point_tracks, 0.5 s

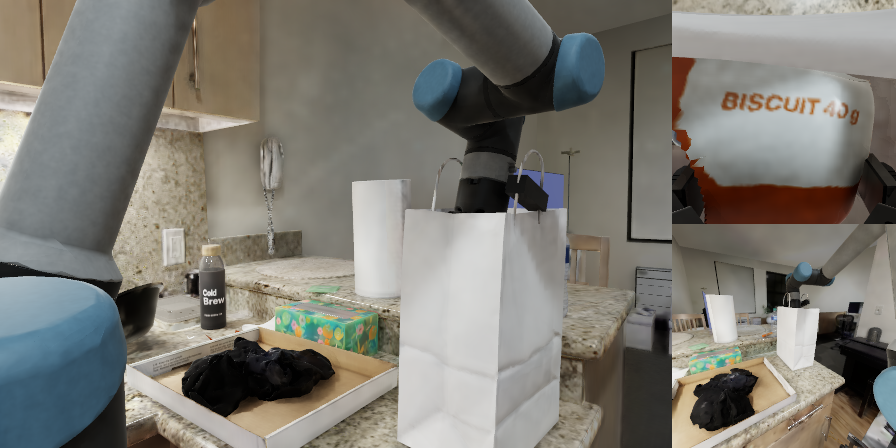R 189 91 626, -23 97 -13, -66 -25 -71, 78. Camera 361, -1 -100 -7
0: (480.6, 207.7, 0.642)
1: (479.9, 291.6, 0.661)
2: (449.5, 281.6, 0.592)

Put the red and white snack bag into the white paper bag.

0: (479.7, 211.5, 0.643)
1: (479.3, 295.4, 0.665)
2: (447.0, 284.8, 0.590)
